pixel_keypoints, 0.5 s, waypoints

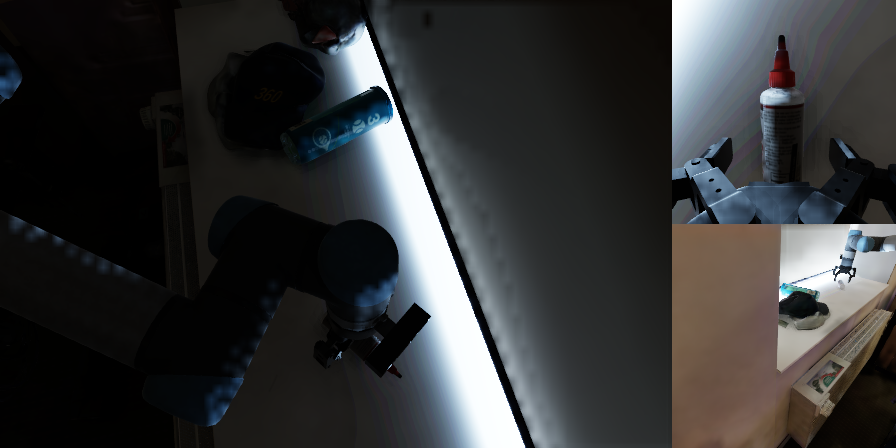R 29 164 657, 2 46 89, -68 66 -32, 85. Camera 702, 0 -45 -89

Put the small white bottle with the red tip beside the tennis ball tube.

R520626519540622516495697516
